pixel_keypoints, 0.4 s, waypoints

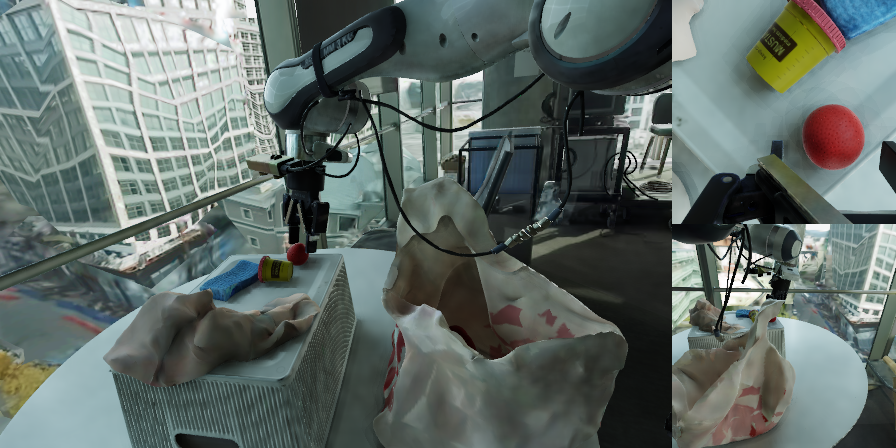R -70 44 723, -7 98 19, -56 -20 80, 68. Camera 470, -11 -93 -34

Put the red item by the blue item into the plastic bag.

R470461506475555512455538503
